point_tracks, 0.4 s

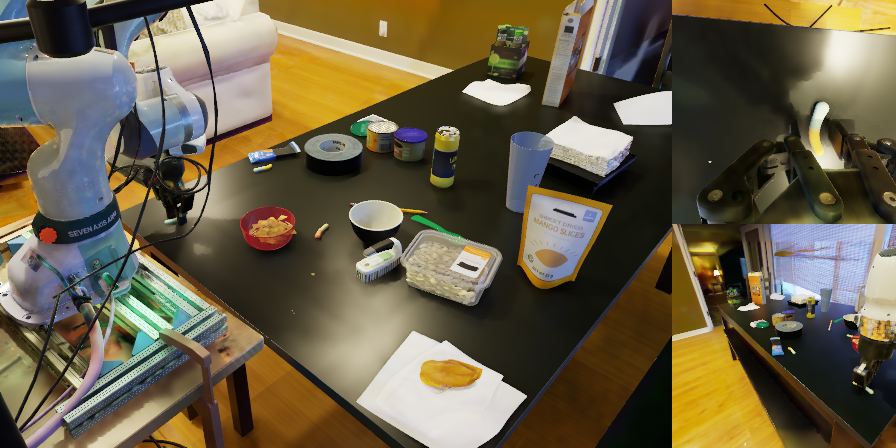R -363 -16 1265, 0 83 56, -77 -36 53, 34. Camera 716, 0 -82 -57
0: (167.8, 170.3, 1.198)
1: (183.9, 221.1, 1.251)
2: (169.4, 212.6, 1.280)

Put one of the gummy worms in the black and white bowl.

0: (166.8, 169.8, 1.199)
1: (183.2, 220.5, 1.253)
2: (168.6, 212.0, 1.281)
